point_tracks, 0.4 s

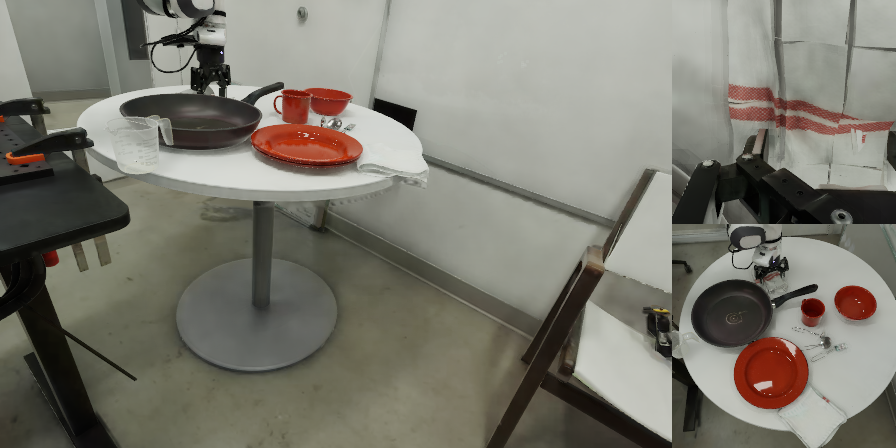R -366 -359 1087, -13 85 51, 40 -43 81, 86. Camera 307, 13 -85 -51
0: (211.0, 60.0, 1.026)
1: (200.5, 106.5, 1.044)
2: (224.5, 100.8, 1.130)

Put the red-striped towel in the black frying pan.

0: (210.4, 60.7, 1.026)
1: (207.3, 105.5, 1.068)
2: (217.4, 103.1, 1.104)
